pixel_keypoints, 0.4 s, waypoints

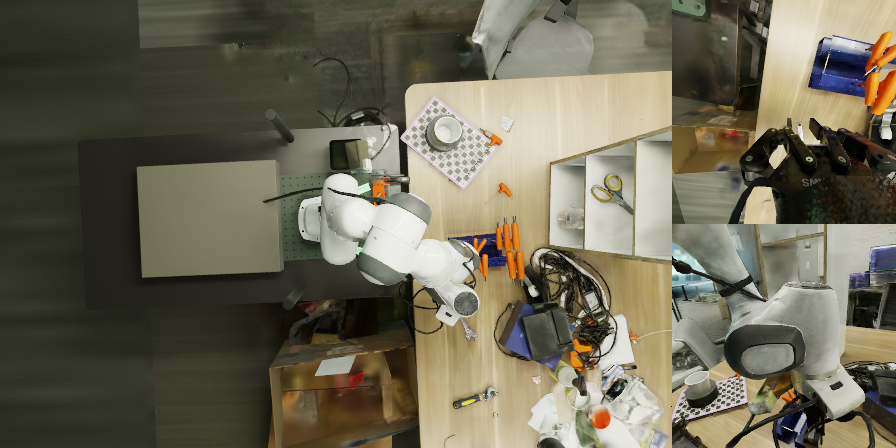R 381 227 1826, 5 2 100, 97 -25 -5, 34. Camera 1996, -4 1 -100

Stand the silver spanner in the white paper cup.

R624618571618633560629625561
